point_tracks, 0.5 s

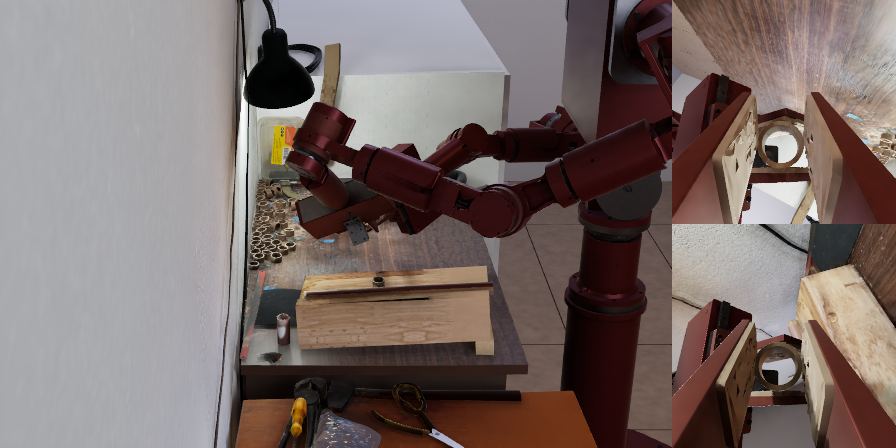R 52 -7 1897, -71 52 -48, 41 85 33, 19. L 51 5 1872, 34 32 88, -91 34 23, 19. Camera 890, 0 -92 -40
0: (413.7, 184.2, 1.955)
1: (362.0, 210.1, 1.891)
2: (371.1, 229.4, 1.904)
10: (342.4, 202.9, 1.766)
11: (356.0, 230.8, 1.876)
12: (377.0, 222.9, 1.867)

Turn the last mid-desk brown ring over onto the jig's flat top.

0: (413.6, 182.5, 1.961)
1: (360.6, 205.2, 1.895)
2: (372.9, 231.7, 1.914)
10: (341.7, 203.3, 1.761)
11: (358.8, 230.7, 1.869)
12: (373.1, 225.5, 1.863)
